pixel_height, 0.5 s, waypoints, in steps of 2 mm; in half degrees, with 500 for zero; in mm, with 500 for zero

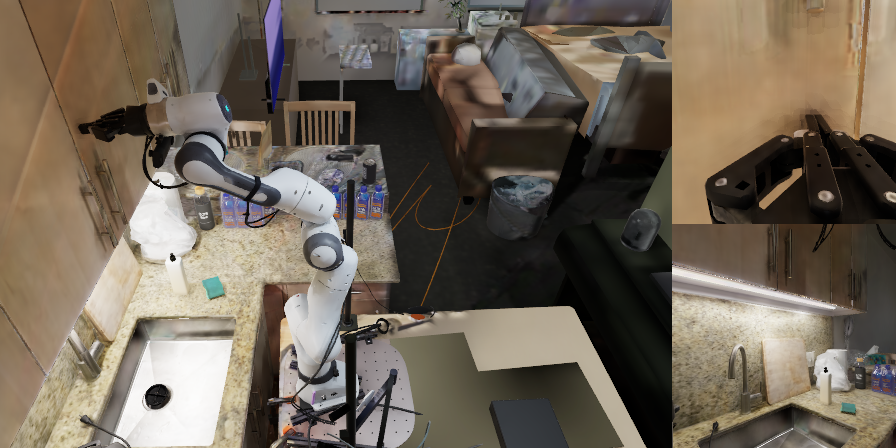R -596 544 1032, -99 14 -2, 2 -1 -100, 1. Camera 1626, 0 63 78, 100 0 0

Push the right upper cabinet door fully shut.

R111135532501502500559
